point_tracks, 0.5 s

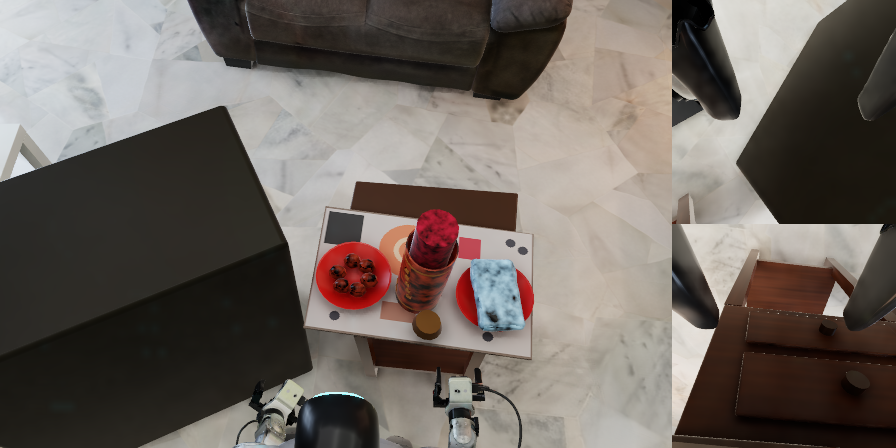R 278 342 1364, 9 -66 75, -99 4 15, 78. L -146 412 1420, -5 -20 98, -78 -61 -17, 78. Camera 2057, -1 -48 -88
0: (460.1, 419.7, 1.274)
1: (478.5, 372.5, 1.356)
2: (435.2, 372.4, 1.371)
10: (272.7, 422.0, 1.302)
11: (258.9, 384.2, 1.411)
12: (291.4, 406.9, 1.428)

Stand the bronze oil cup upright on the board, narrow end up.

0: (463.1, 425.7, 1.260)
1: (478.5, 375.2, 1.341)
2: (434.8, 377.2, 1.352)
10: (279.7, 418.0, 1.291)
11: (266.5, 373.0, 1.390)
12: (295.3, 398.1, 1.418)
